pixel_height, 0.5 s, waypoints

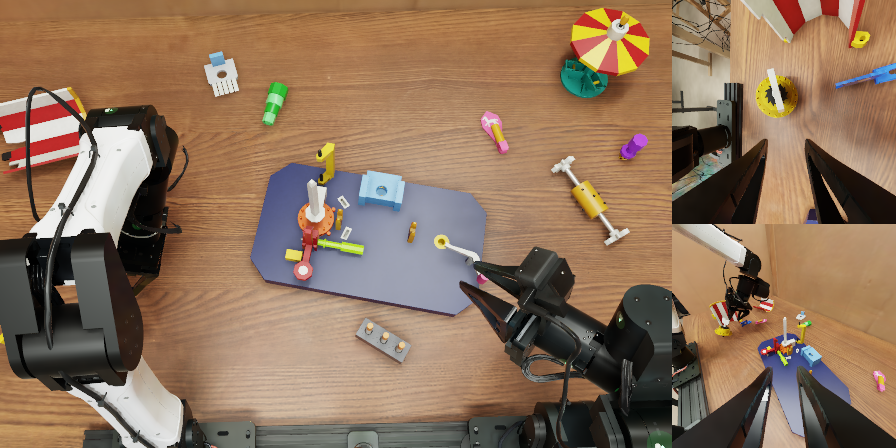R 159 633 155, -74 30 60, 63 2 77, 26. L -284 777 193, -29 83 -48, -9 48 87, 39. Camera 886, 0 94 33, 100 0 0

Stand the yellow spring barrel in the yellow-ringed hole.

R476279253500500500501 L117283102491480508501
